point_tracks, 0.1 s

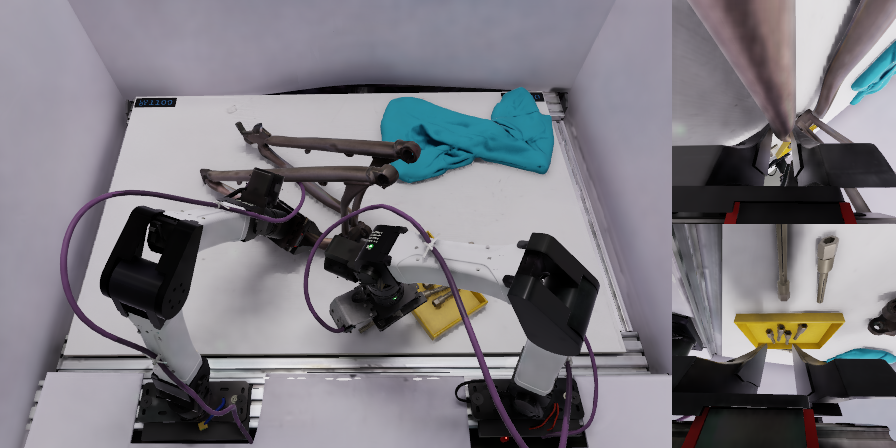R 139 136 936, 20 41 89, -50 -74 45, 42. L -49 31 1057, 45 12 88, 50 -85 -14, 28. Camera 953, -2 -51 -86
0: (403.4, 274.5, 0.830)
1: (417.3, 307.4, 0.922)
2: (399.1, 281.7, 0.950)
10: (283.2, 232.3, 0.951)
11: (318.9, 228.8, 1.053)
12: (308.0, 247.5, 1.060)

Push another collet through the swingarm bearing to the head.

0: (376.7, 279.4, 0.825)
1: (393.5, 310.0, 0.920)
2: (372.5, 286.2, 0.946)
10: (282.4, 230.2, 0.951)
11: (314.9, 232.2, 1.056)
12: (310.4, 240.0, 1.059)
